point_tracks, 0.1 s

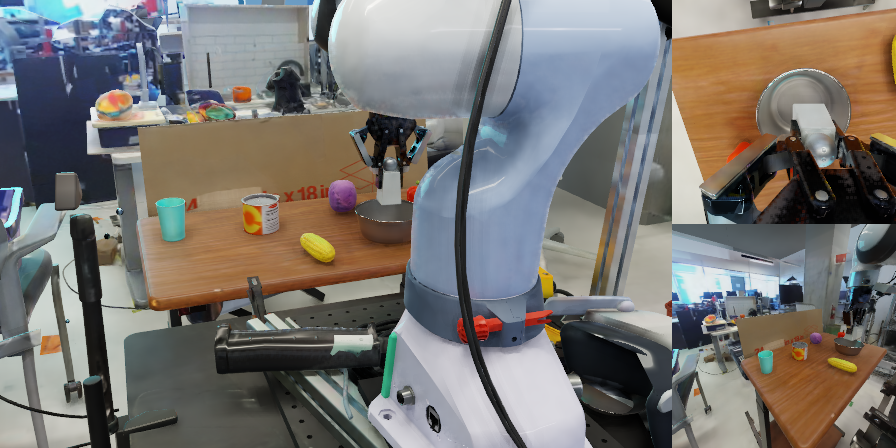R 90 -74 1113, -1 93 36, -98 7 -20, 31. Camera 440, 0 -93 -37
0: (391.8, 110.1, 1.070)
1: (403.6, 179.7, 1.118)
2: (374.7, 181.4, 1.107)

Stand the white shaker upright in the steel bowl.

0: (391.8, 129.2, 1.085)
1: (395.0, 197.5, 1.130)
2: (383.6, 198.2, 1.125)
